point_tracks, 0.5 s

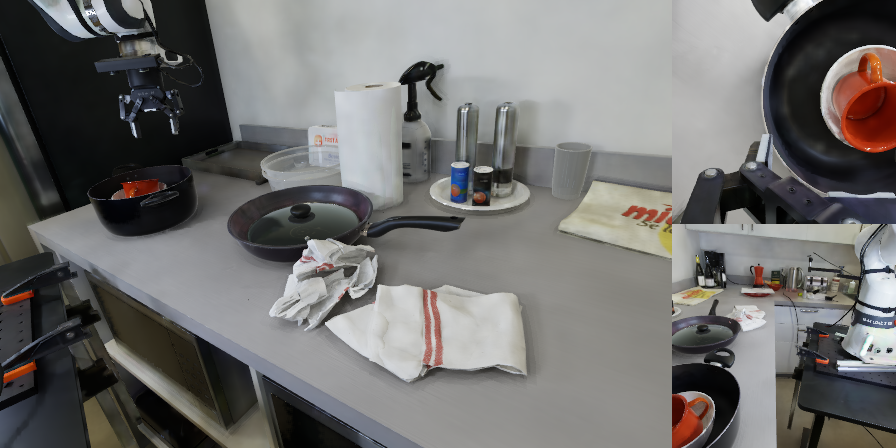R -440 -215 969, 10 97 24, -100 9 4, 88. Camera 398, -9 -89 -44
0: (147.0, 85.6, 0.941)
1: (178.8, 134.6, 0.967)
2: (135.9, 139.0, 0.972)

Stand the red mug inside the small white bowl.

done
